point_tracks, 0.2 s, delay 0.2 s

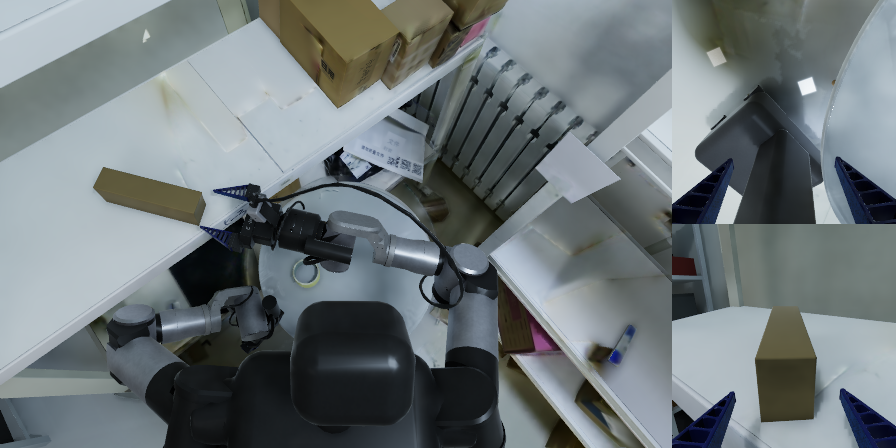R -267 -31 935, -97 -24 -2, 22 -91 36, 85. L -209 330 1309, -4 39 92, 64 -70 32, 84. Camera 1430, -1 -34 -94
0: (265.7, 223.1, 0.938)
1: (203.1, 231.7, 0.917)
2: (218.9, 187.9, 0.954)
10: (261.4, 327.2, 1.199)
11: (278.1, 320.8, 1.326)
12: (254.0, 347.8, 1.292)

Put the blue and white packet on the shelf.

0: (278.3, 225.4, 0.926)
1: (215.2, 234.3, 0.905)
2: (230.8, 189.7, 0.943)
10: (261.4, 327.2, 1.199)
11: (278.2, 320.6, 1.326)
12: (253.8, 348.0, 1.292)
